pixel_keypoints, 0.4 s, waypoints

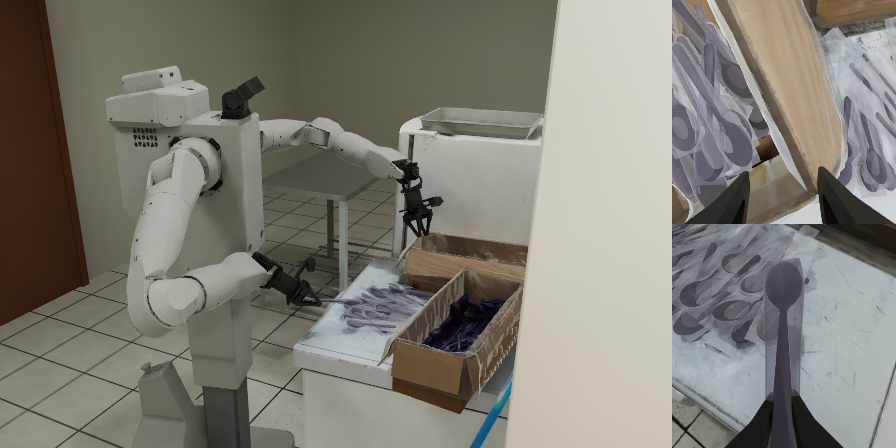R -55 232 1752, 80 51 30, 13 35 -93, 9. L 290 30 2001, 23 97 -8, -73 12 -67, 41. Base. Head 6 55. Camera 917, 0 -94 -34

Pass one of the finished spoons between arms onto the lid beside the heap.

R448599505482627498482632503 L585463510592515510599511520 B500500500 E500501
